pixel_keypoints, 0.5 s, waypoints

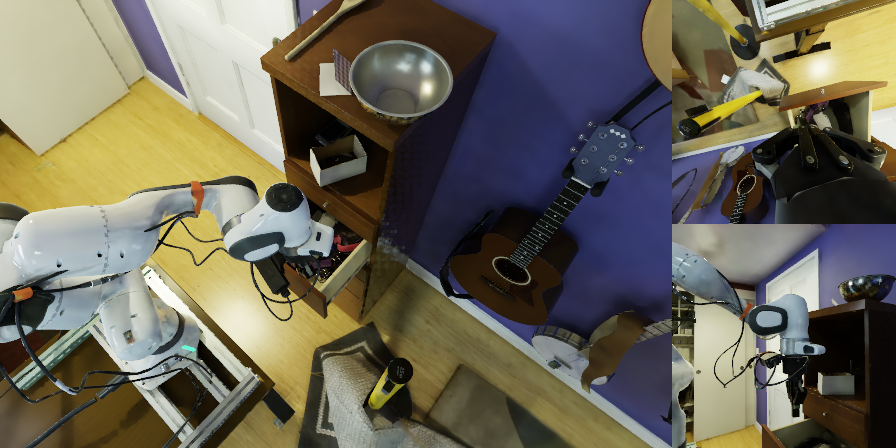R -90 114 1102, 3 48 88, -58 -71 40, 0. Camera 1284, 0 -45 -89

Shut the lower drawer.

R452574615458600607454592605
